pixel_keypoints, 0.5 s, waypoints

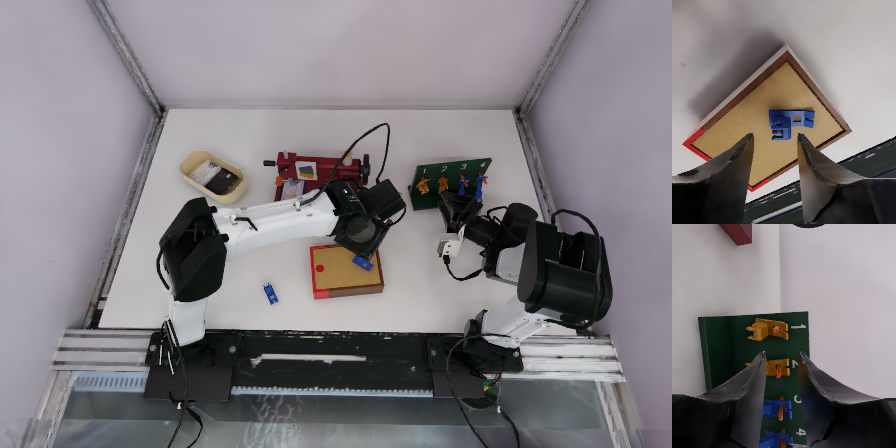R 257 -54 889, -77 -47 43, 0 -68 -74, 24. L 53 54 844, 22 18 96, 82 50 -28, 35. Camera 874, -1 -48 -88

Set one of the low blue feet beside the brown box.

R654502500605474497609458503 L516528493536551492514530495
